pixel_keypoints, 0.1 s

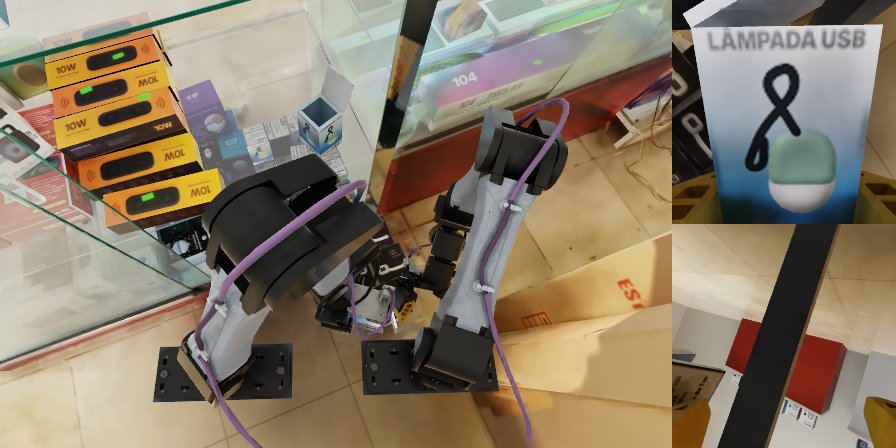R 176 198 767, -28 95 16, 93 23 29, 86. L 28 169 754, 28 46 84, -25 88 -40, 55. Camera 1116, 1 -35 -94

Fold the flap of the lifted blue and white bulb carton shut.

R599563502554633507602648506 L500593500515644503523594497
